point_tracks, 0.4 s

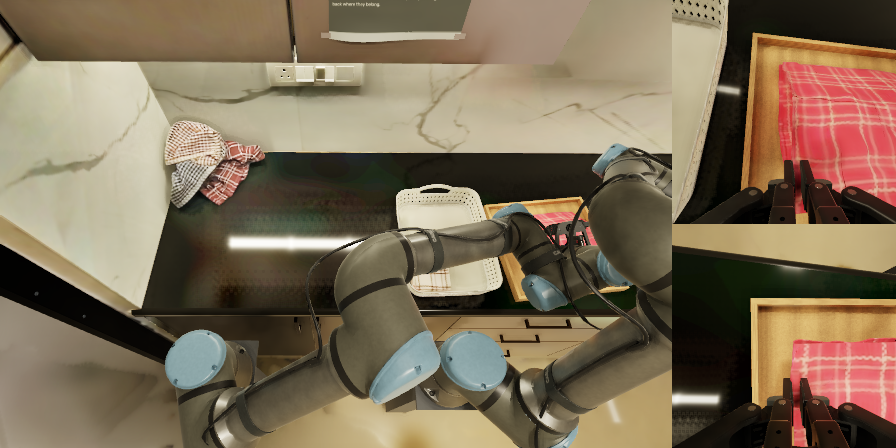R 768 63 1004, -8 62 78, -99 5 -13, 9. L 547 89 978, 9 2 100, 98 -17 -8, 9. Camera 996, 1 -50 -86
0: (648.4, 219.4, 0.910)
1: (620.5, 246.5, 1.006)
2: (611.1, 247.1, 1.002)
10: (564.5, 260.8, 0.859)
11: (545.9, 256.3, 0.977)
12: (534.9, 258.0, 0.980)

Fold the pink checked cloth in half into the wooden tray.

0: (643.9, 229.1, 0.923)
1: (615.7, 255.1, 1.018)
2: (609.3, 255.6, 1.016)
10: (564.6, 269.8, 0.875)
11: (541.3, 265.1, 0.994)
12: (534.0, 266.1, 0.995)
